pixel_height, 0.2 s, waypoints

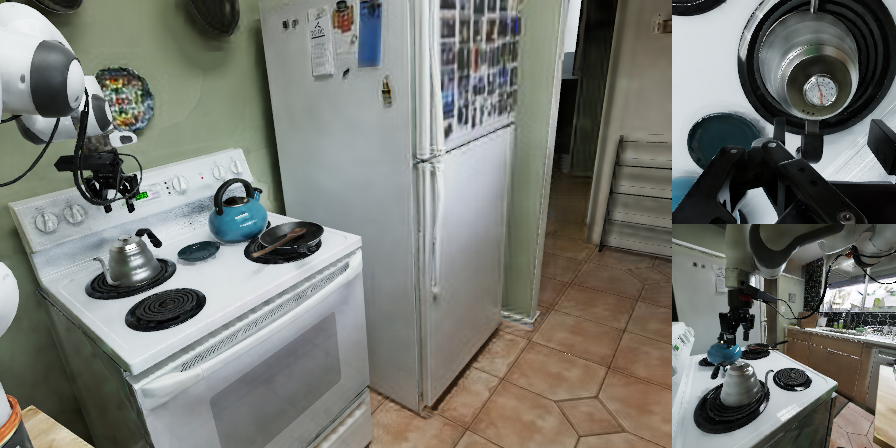R -615 343 1097, 0 100 7, -99 -1 12, 64. Camera 555, -3 37 93, 100 8 0

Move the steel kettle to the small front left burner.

R122208209499500499499
